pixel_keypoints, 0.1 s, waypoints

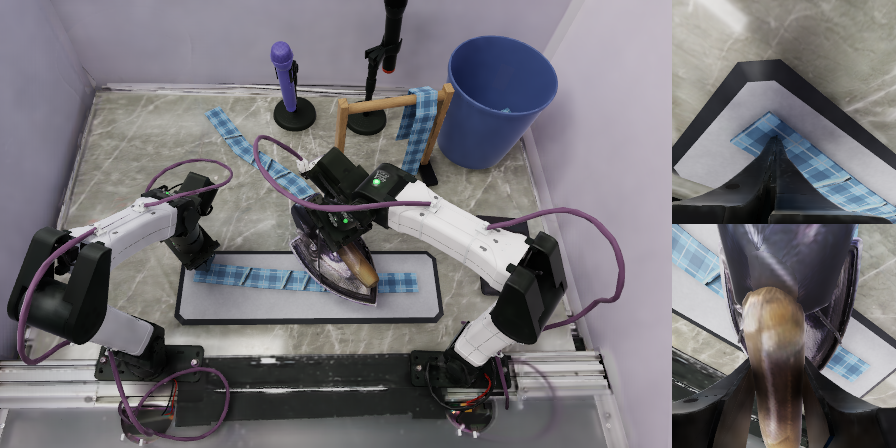R 0 26 921, -32 16 94, 79 -50 35, 37. L -284 88 1028, -15 35 92, 73 -59 35, 0. Camera 980, 6 -49 -87

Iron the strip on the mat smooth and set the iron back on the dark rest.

R482506496460523504468514489 L361540504370563502363571501
